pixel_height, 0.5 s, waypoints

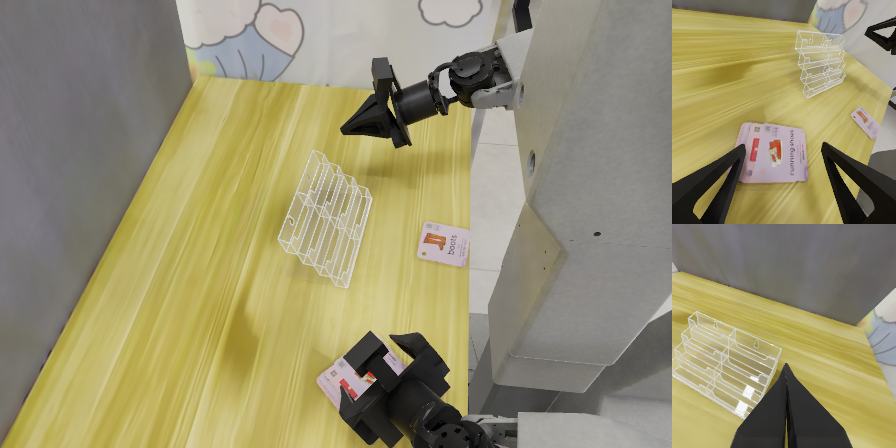R 18 610 705, -92 39 -8, -15 -15 98, 0. L 45 684 325, -41 53 74, 73 -30 61, 89. Camera 740, 0 77 64, 100 0 0

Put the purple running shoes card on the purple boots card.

R348129130500500500500 L384364054470504523501
